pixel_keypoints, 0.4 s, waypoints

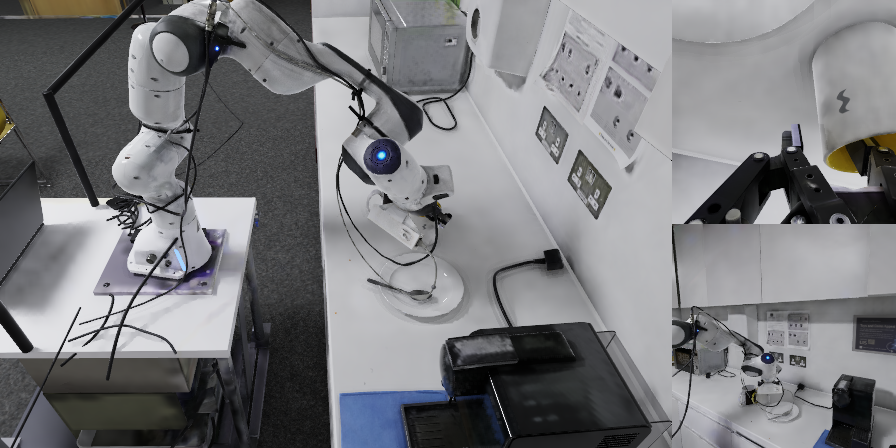R 239 -13 1130, 46 33 83, -65 -51 56, 40. Camera 819, 0 -75 -66

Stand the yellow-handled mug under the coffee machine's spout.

R584462501609499500590481500
